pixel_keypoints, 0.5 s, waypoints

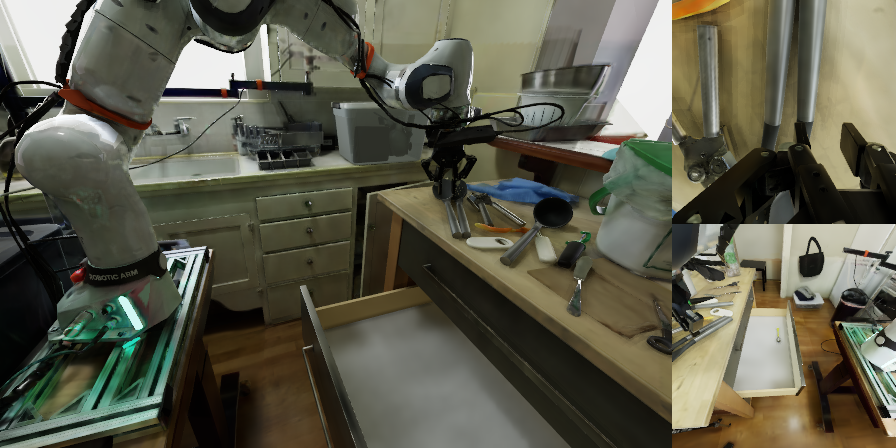R 305 -96 748, 17 86 49, -97 4 25, 30. Camera 317, 2 -90 -44

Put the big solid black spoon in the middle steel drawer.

R612418544618476543602477540
